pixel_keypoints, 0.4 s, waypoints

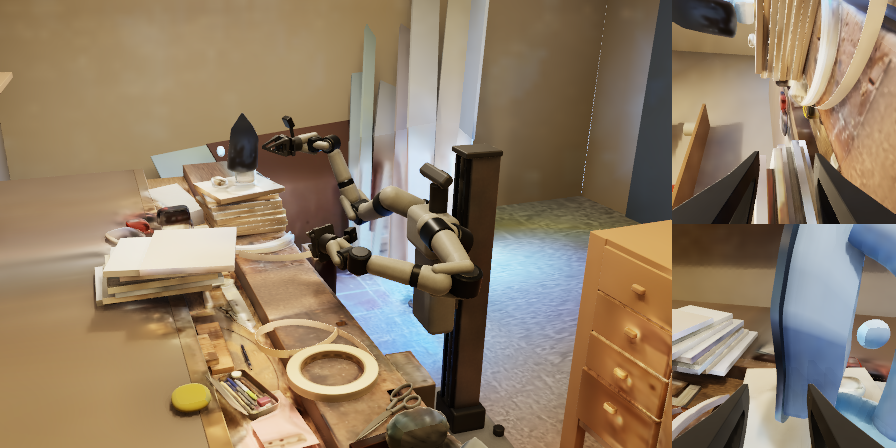R -253 -281 2409, -83 18 -53, -55 -29 78, 36. L -77 46 1968, -55 -12 83, 16 96 24, 35. Base. Camera 913, 0 -94 -34

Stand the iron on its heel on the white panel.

R460381499437389498428384502 L496531500476537501473508500 B501479500
